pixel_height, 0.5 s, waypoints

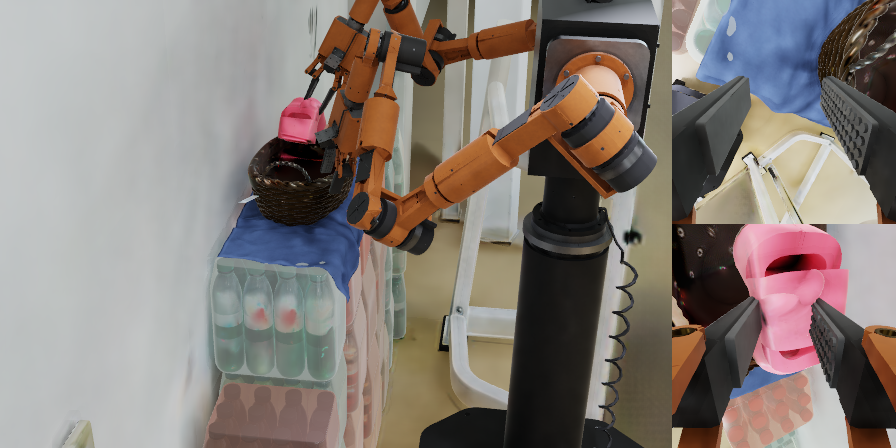R -45 826 2120, -43 90 4, -85 -42 31, 31. L -9 862 1823, -22 92 32, -31 -37 88, 47. Camera 1264, 0 47 88, 100 0 0

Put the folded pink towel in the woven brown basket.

R306146370499479473469 L331178402499499500502
